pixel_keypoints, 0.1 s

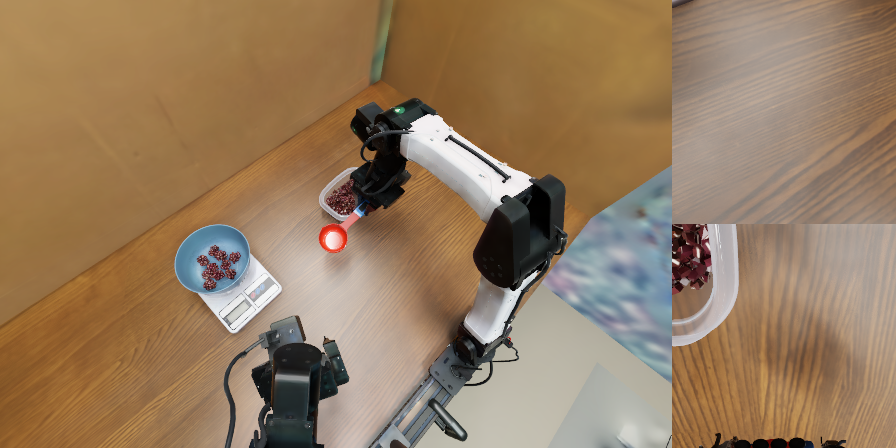R 64 -39 705, -23 54 81, 71 66 -24, 19. L -58 228 547, -4 -13 99, 94 -34 -1, 88. Camera 766, 1 -47 -88

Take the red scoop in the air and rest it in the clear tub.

R553406531528451527538466528 L461765500497677500438710500
